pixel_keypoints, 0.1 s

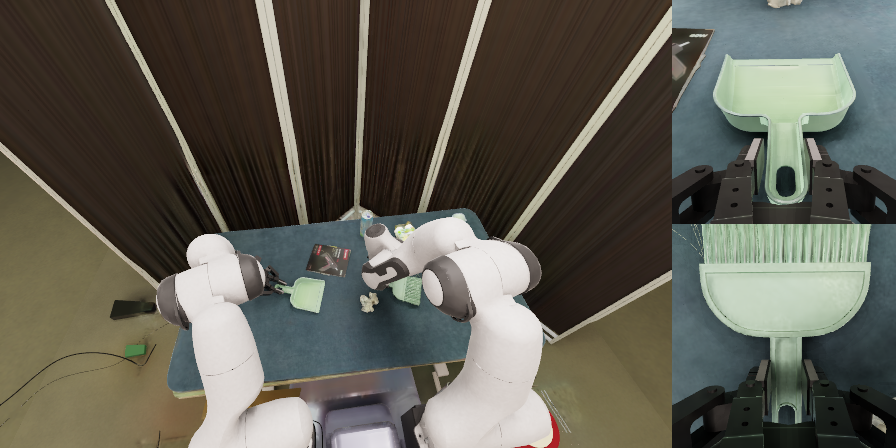R 209 240 1152, 24 67 70, -27 74 -61, 21. L -230 262 1145, 82 46 33, -17 76 -63, 28. Camera 1078, -3 -65 -76

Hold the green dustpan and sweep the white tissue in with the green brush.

R549554470552576469551582479 L418577500444598508446590492
